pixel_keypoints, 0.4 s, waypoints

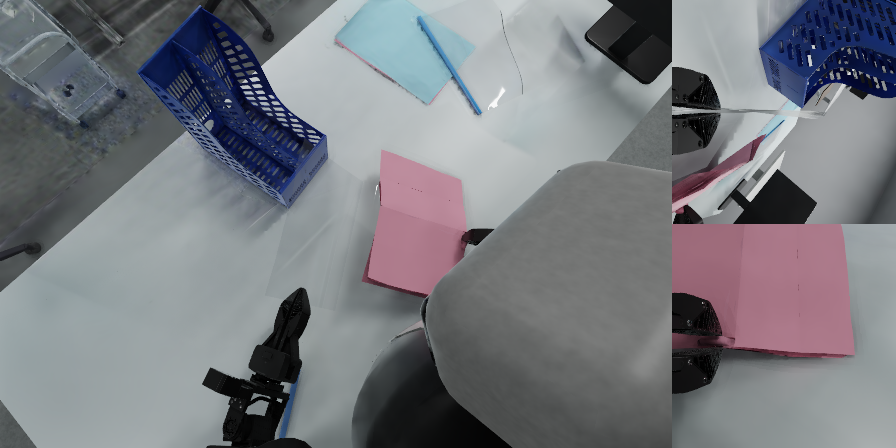R 288 33 815, -58 3 81, 78 29 55, 10. L -69 139 745, 31 -88 34, 80 5 -60, 1. Camera 860, 0 -22 -98

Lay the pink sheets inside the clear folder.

R682568489625562493631566486 L444694500468605503463603498
